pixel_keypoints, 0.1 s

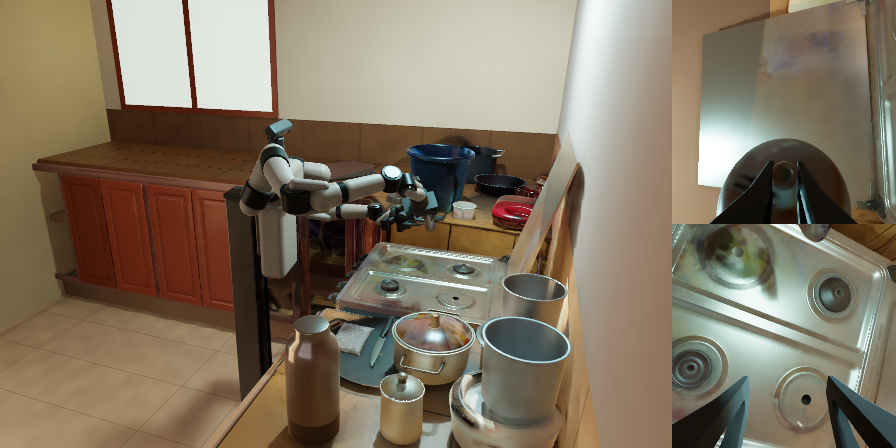R 284 -15 1657, 25 58 78, 96 -25 -12, 48. L 307 -8 1875, 60 20 -77, 12 94 33, 14. Base. Camera 807, 0 -94 -34

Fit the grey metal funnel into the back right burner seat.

R584456507576494508599484508 L563487493585501491584493493
